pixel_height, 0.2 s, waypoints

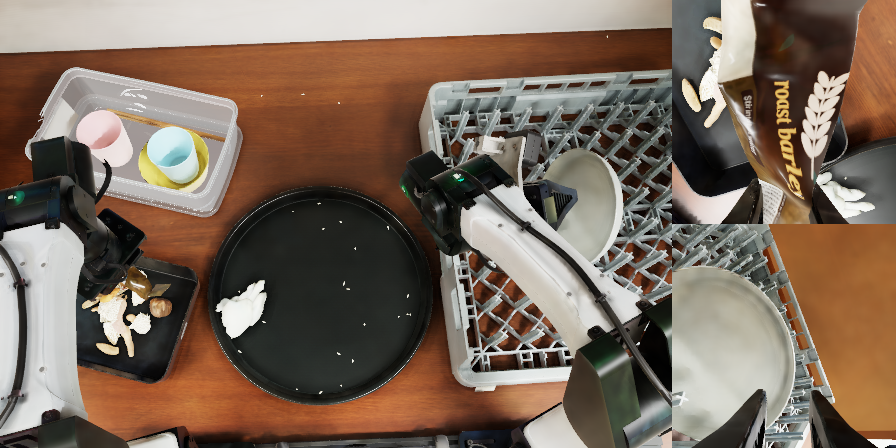R 295 672 297, 87 31 37, 44 -83 -34, 22. L -299 734 217, -8 100 4, 55 0 84, 21. Camera 902, 0 93 36, 100 0 0

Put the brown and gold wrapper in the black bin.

R562197229500500500499 L072302154497474498479
